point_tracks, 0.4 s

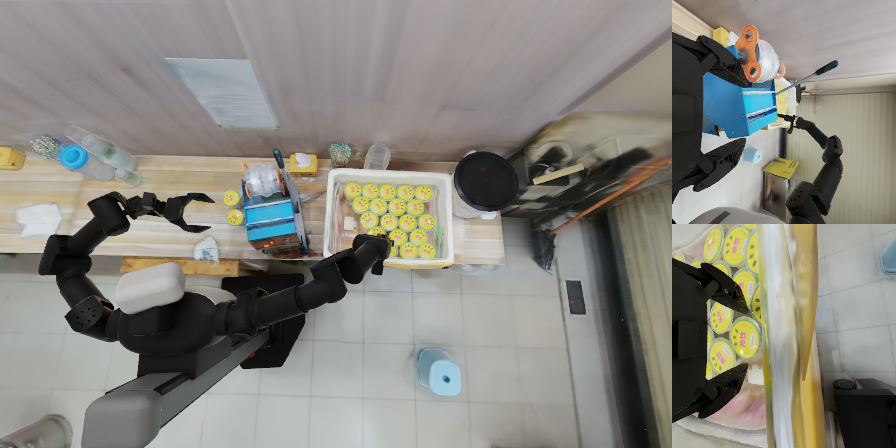R 198 74 1310, 5 -6 100, -99 -14 4, 92. L -464 -35 1025, 95 12 28, -5 97 -22, 92. Camera 1456, -1 -22 -98
0: (379.1, 242.3, 1.190)
1: (387.7, 240.8, 1.308)
2: (364.9, 237.5, 1.312)
10: (180.3, 210.9, 0.991)
11: (212.9, 229.3, 1.013)
12: (217.4, 201.0, 1.038)

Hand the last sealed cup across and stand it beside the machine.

0: (378.8, 242.1, 1.200)
1: (387.4, 240.7, 1.318)
2: (364.8, 237.3, 1.322)
10: (180.2, 210.8, 0.991)
11: (212.9, 229.2, 1.013)
12: (217.4, 201.0, 1.037)
